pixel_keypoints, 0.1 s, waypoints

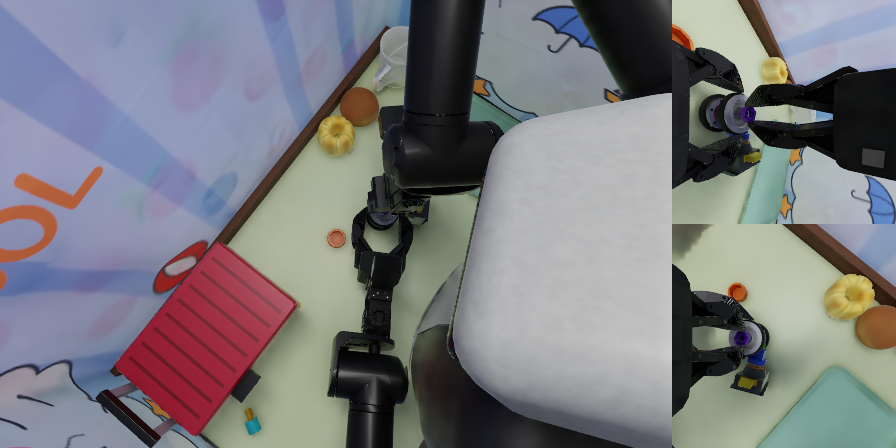R 103 -32 802, 0 15 99, 100 -9 2, 22. L 102 -27 830, 13 -85 52, 99 14 -3, 67. Camera 871, 0 -21 -98

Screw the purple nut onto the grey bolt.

R558458502542478502555477502 L542557504563487505530480505
